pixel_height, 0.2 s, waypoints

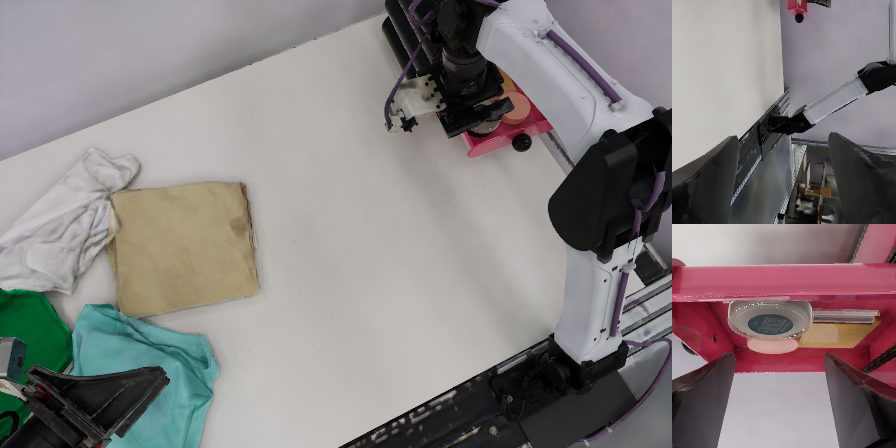R 236 616 420, 24 96 11, -35 -2 94, 68. L -208 537 -1, 56 25 79, 27 -96 11, 63. Camera 751, 0 95 32, 100 0 0

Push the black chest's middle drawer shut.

R492096156509523518488 L152378213500500500501
